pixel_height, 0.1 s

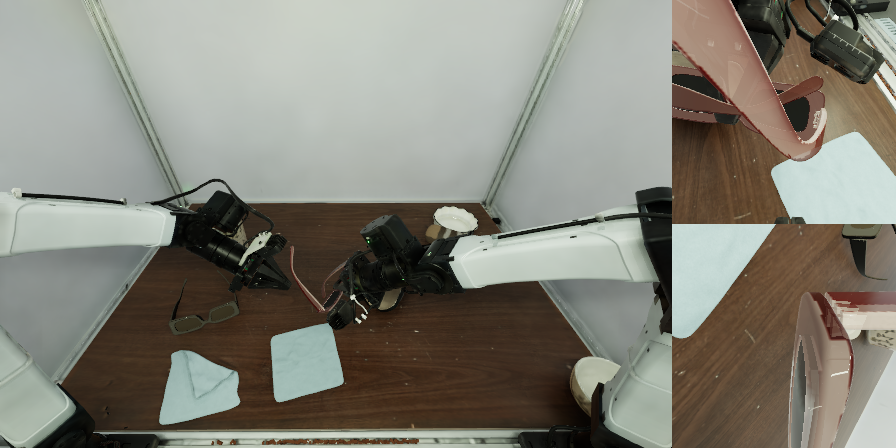R 7 473 363, -66 68 32, -61 -73 29, 4. L -104 434 337, 85 49 -20, -21 -2 -98, 0. Camera 580, 0 63 77, 100 0 0

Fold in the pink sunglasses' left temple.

R339286107500500500496 L281299142500502499500
